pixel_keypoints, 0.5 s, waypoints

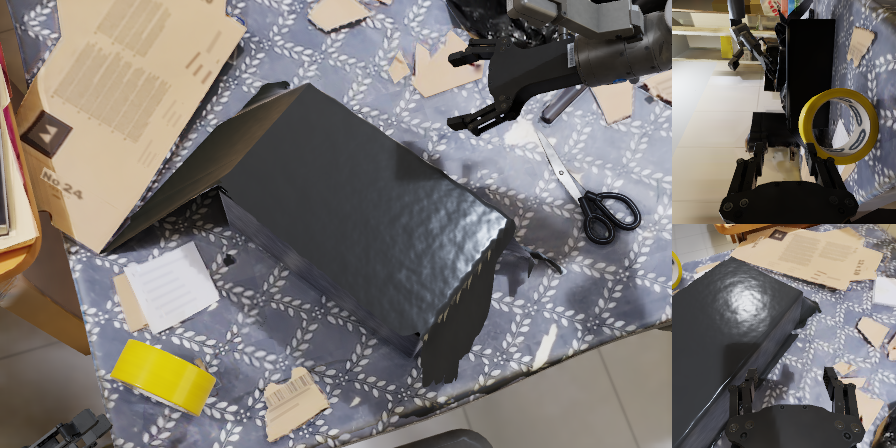R 136 -148 898, -82 14 56, 7 -94 33, 72. L -242 199 801, 77 -60 21, 0 32 95, 45. Camera 959, 0 -32 -95

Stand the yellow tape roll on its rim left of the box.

done
